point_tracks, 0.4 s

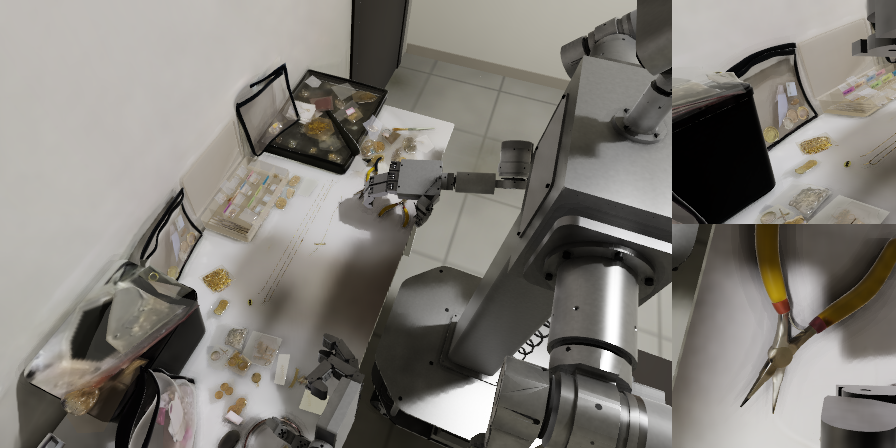R 172 -45 1158, -3 55 83, 75 57 -35, 116, tips -59 -32 151, -99 -164 147, -74 -184 143, -6 -90 63. L -72 294 782, -86 -9 50, 39 -75 53, 129, tips -62 47 147, -94 191 126, -74 219 119, -11 105 32. Camera 954, 0 -59 -81
0: (408.2, 178.1, 1.058)
1: (380.6, 193.2, 1.182)
2: (421.4, 221.4, 1.134)
3: (-0.059, -0.032, 0.151)
4: (-0.099, -0.164, 0.147)
5: (-0.074, -0.184, 0.143)
6: (-0.006, -0.090, 0.063)
10: (355.1, 407.8, 0.722)
11: (313.6, 349.8, 0.822)
12: (277.0, 428.9, 0.743)
13: (-0.062, 0.047, 0.147)
14: (-0.094, 0.191, 0.126)
15: (-0.074, 0.219, 0.119)
16: (-0.011, 0.105, 0.032)

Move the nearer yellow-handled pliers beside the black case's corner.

0: (411.3, 176.3, 1.080)
1: (387.6, 194.7, 1.197)
2: (419.4, 215.6, 1.162)
3: (-0.059, -0.046, 0.147)
4: (-0.086, -0.145, 0.147)
5: (-0.062, -0.164, 0.144)
6: (-0.006, -0.090, 0.064)
10: (356.3, 407.1, 0.723)
11: (314.6, 349.3, 0.822)
12: (278.2, 428.3, 0.743)
14: (-0.095, 0.192, 0.126)
